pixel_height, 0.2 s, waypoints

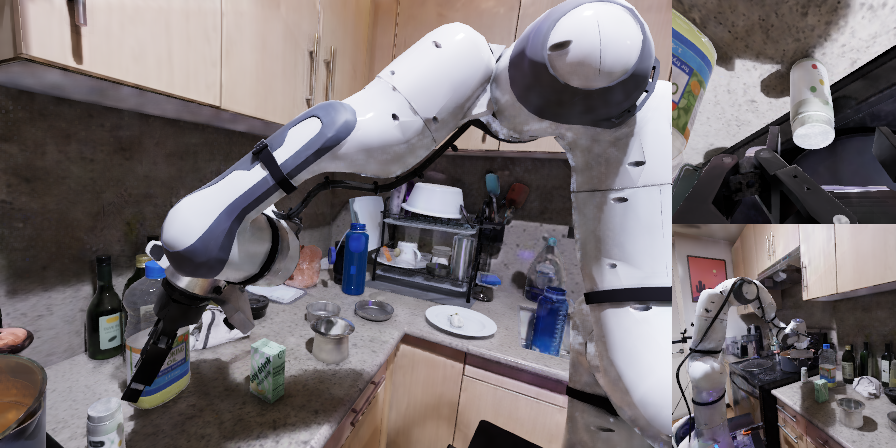R -277 331 448, -43 89 -14, 33 1 -95, 72. Camera 470, 1 16 99, 100 -7 0

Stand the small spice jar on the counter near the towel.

R129381136498501500499
